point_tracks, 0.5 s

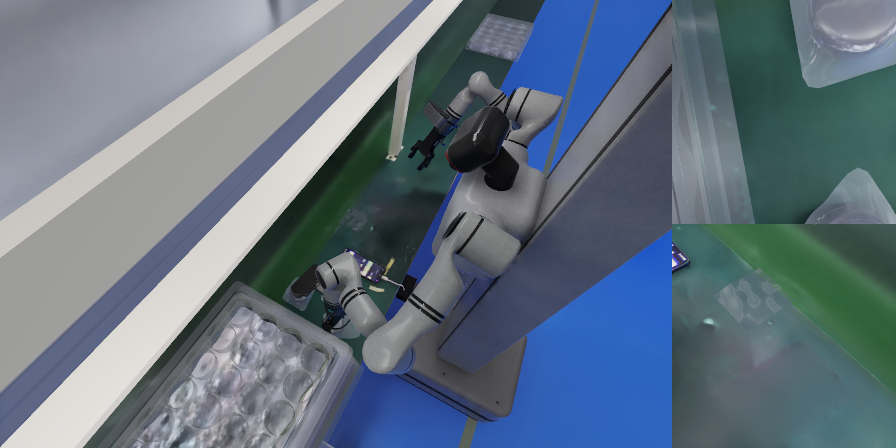R 296 -234 1255, -47 65 60, -35 -76 56, 63. L -3 295 1003, 0 59 81, 65 -62 45, 55. Camera 1006, 0 -59 -81
0: (437.4, 134.2, 1.184)
1: (421.9, 168.1, 1.232)
2: (411.1, 153.3, 1.278)
10: (334.7, 308.2, 0.906)
11: (343.0, 314.7, 1.020)
12: (326.4, 333.9, 0.986)

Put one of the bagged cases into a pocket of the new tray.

0: (437.3, 134.2, 1.184)
1: (421.9, 168.2, 1.232)
2: (411.0, 153.3, 1.279)
10: (334.7, 306.1, 0.895)
11: (338.6, 317.9, 1.000)
12: (330.8, 326.9, 0.984)
